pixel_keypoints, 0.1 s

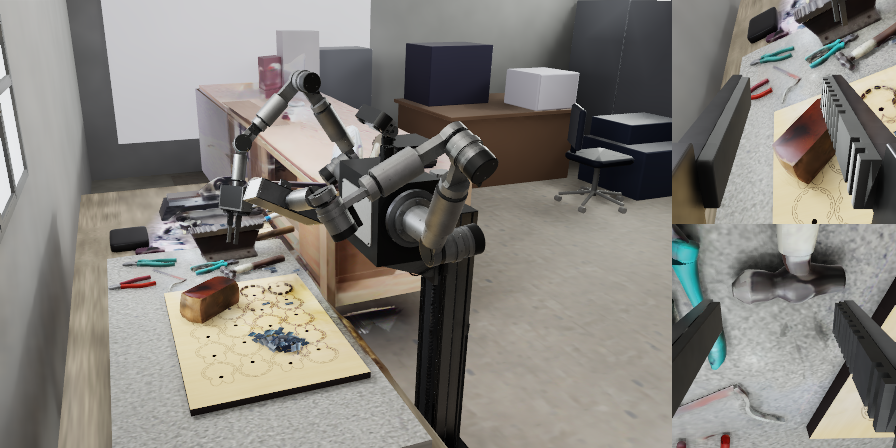R -336 50 1975, -10 99 4, 59 9 -80, 44. L -169 -38 1410, -47 5 88, 84 34 43, 28. Base. Head 0 51. Camera 835, 0 -94 -34

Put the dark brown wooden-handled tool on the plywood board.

R407480496395533495406537491 L448469500435480499419471501 B500500500 E500499
